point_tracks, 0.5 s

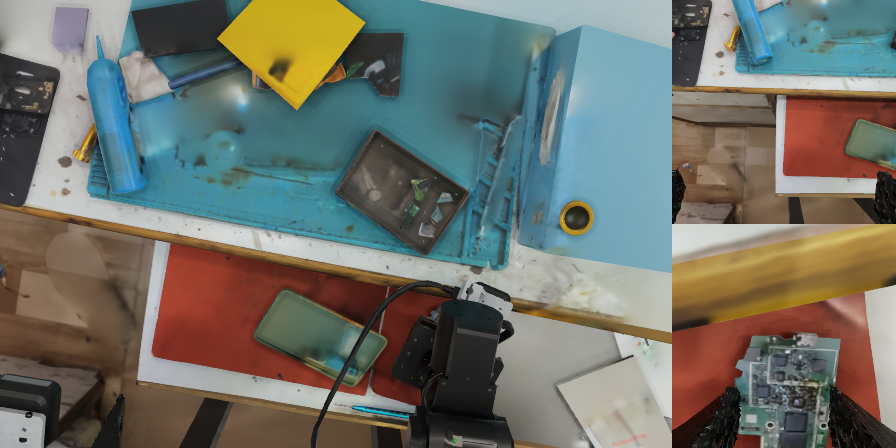R 123 131 857, 8 -25 97, 91 41 3, 45. L -217 138 575, 9 -60 79, 98 17 2, 94. Camera 852, -2 14 -99
0: (449.4, 384.2, 0.741)
1: (416.5, 325.7, 0.856)
2: (467.4, 348.3, 0.858)
10: (-16.1, 548.3, 0.479)
11: (129.2, 414.3, 0.576)
12: (-16.1, 389.3, 0.574)

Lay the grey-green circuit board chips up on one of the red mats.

0: (449.3, 383.8, 0.741)
1: (400.6, 318.0, 0.855)
2: (482.9, 354.5, 0.858)
10: (-16.2, 548.4, 0.479)
11: (129.3, 414.4, 0.576)
12: (-16.1, 389.4, 0.574)
